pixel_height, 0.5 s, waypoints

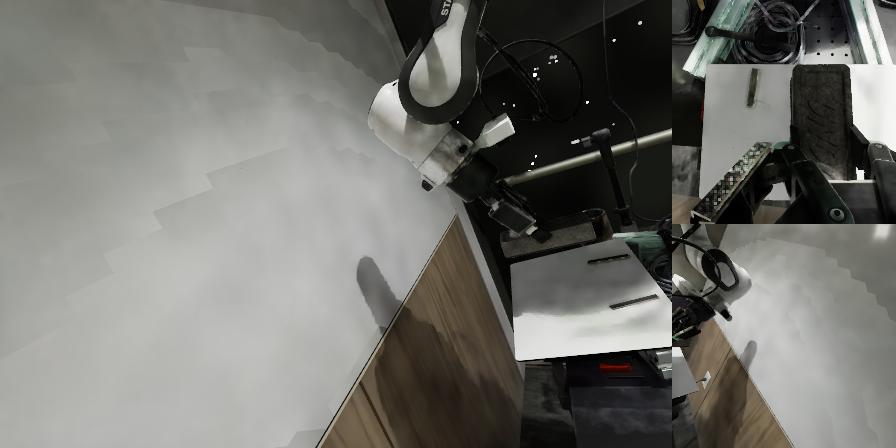R 252 248 523, 44 87 -22, -44 -1 -90, 44. Camera 428, -9 18 98, 90 43 0

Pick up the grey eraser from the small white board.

R551265111496502493460
